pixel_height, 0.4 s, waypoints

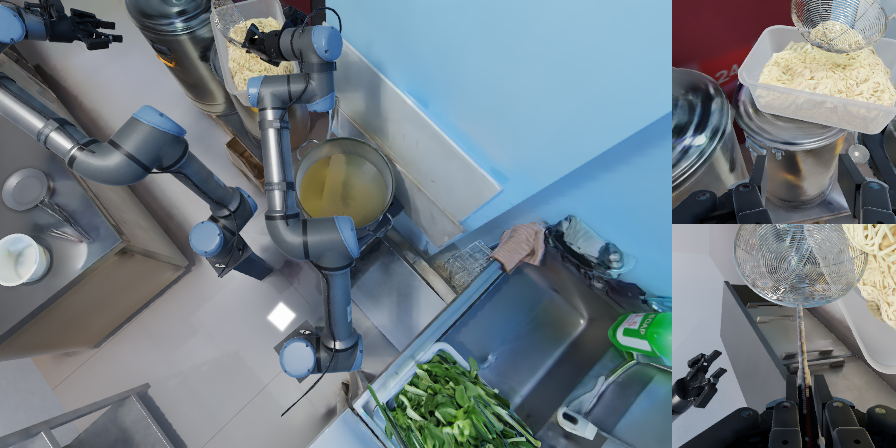R -253 828 739, -77 49 40, 47 87 -16, 13. L -662 853 814, 69 58 43, 53 0 -85, 50. Camera 1510, 0 97 25, 100 0 0

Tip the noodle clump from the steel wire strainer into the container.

R241050694521482463487 L115032656500501500501
